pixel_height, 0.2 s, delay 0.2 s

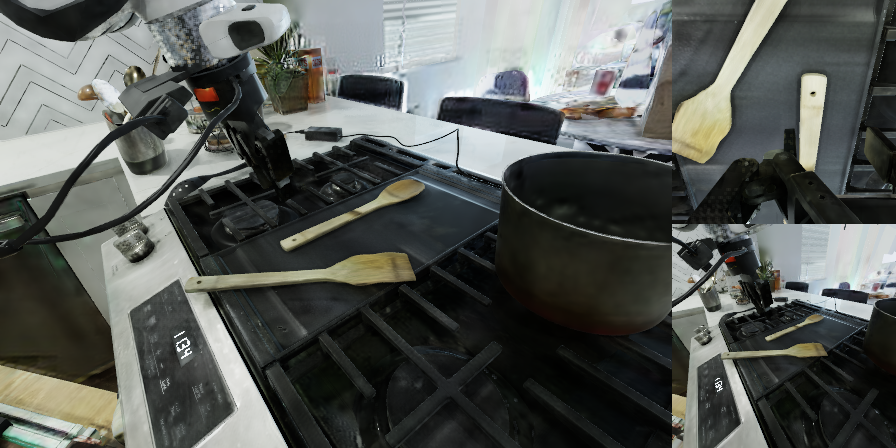R -98 192 411, 20 97 14, -59 1 81, 50. Camera 321, -4 53 84, 100 8 0

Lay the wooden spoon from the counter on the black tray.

done
